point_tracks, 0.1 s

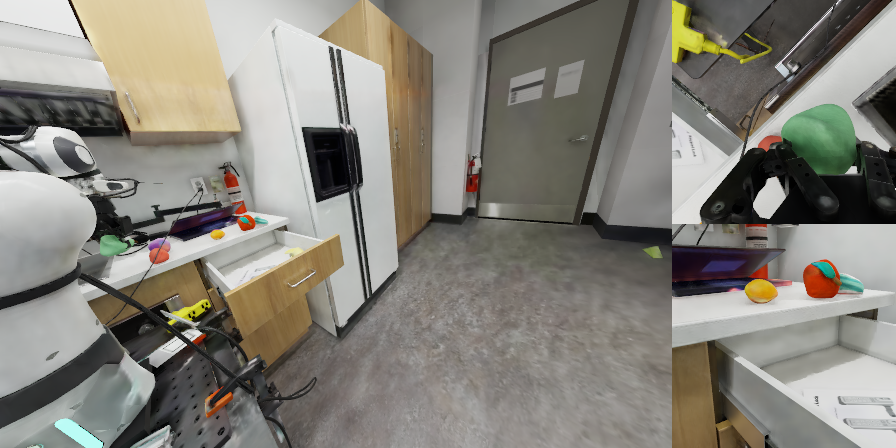R -711 74 613, 15 94 30, -99 16 0, 53. Camera 452, -15 -94 -31
0: (98.4, 211.4, 0.577)
1: (129.0, 245.0, 0.613)
2: (106.9, 248.5, 0.613)

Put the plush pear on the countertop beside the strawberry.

0: (104.6, 223.3, 0.598)
1: (128.6, 255.8, 0.636)
2: (119.2, 257.3, 0.636)
